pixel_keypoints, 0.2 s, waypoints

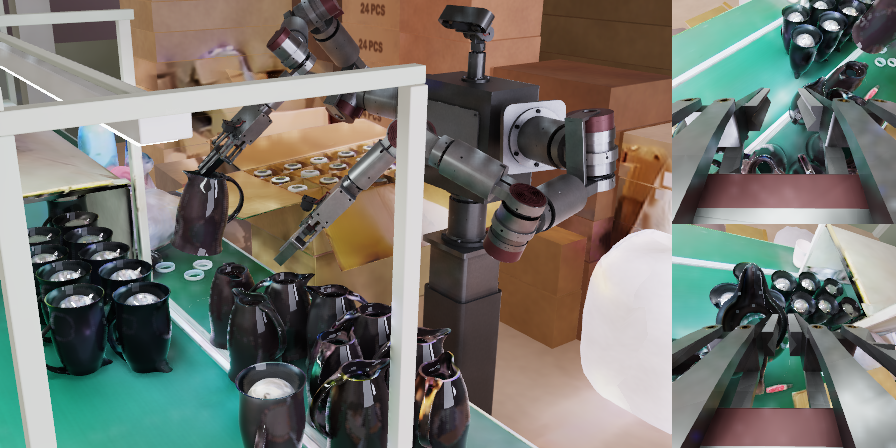R -318 -135 1894, -70 70 13, -41 -55 73, 11. L -105 59 1569, -66 65 37, 17 -36 92, 34. Camera 936, 0 -94 -34

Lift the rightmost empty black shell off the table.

R411367477381427472377422467 L490459530456506532447521530
